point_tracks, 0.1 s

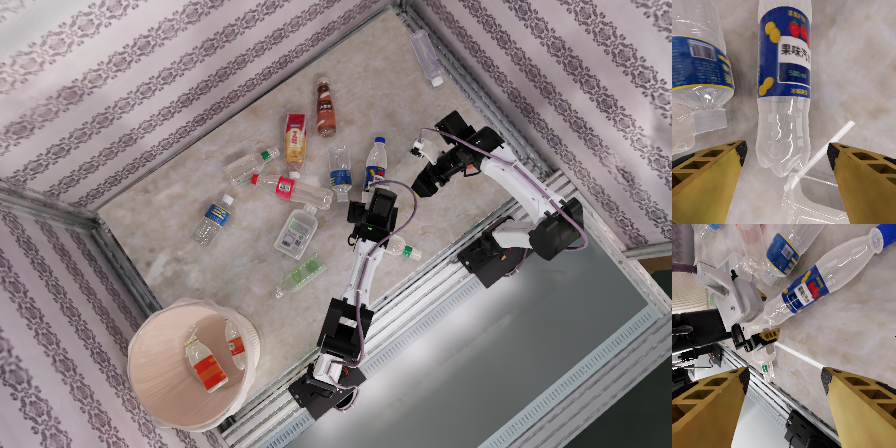R 222 -109 1239, -53 36 77, 49 -60 63, 69. L 102 -42 1337, 5 -31 95, 99 15 0, 78. Camera 1368, 0 -16 -99
0: (453.5, 161.5, 1.147)
1: (413.9, 192.0, 1.211)
2: (426.8, 173.5, 1.266)
10: (373.1, 222.5, 1.223)
11: (389.1, 211.9, 1.337)
12: (354.9, 206.8, 1.337)

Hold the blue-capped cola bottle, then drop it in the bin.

0: (453.5, 161.5, 1.147)
1: (413.9, 192.2, 1.210)
2: (426.9, 173.5, 1.267)
10: (371.2, 218.2, 1.233)
11: (388.3, 207.2, 1.344)
12: (354.3, 202.1, 1.347)
